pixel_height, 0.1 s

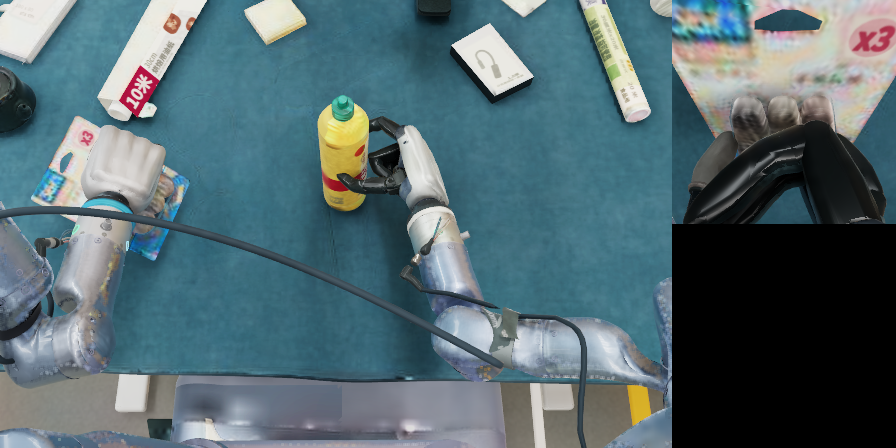R 6 736 426, -96 1 27, 27 -1 96, 54, tips -24 94 114, -40 139 132, -35 80 77, -48 80 63, -63 76 56. L -276 743 382, -15 99 5, 29 0 96, 72, tips 17 86 121, 32 147 133, 34 76 83, 44 79 65, 61 78 58. Camera 849, -1 91 41, 100 1 0

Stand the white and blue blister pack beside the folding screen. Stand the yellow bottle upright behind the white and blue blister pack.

R348159112500499500476t500500500i500500500 L132194105500501500478t500500500
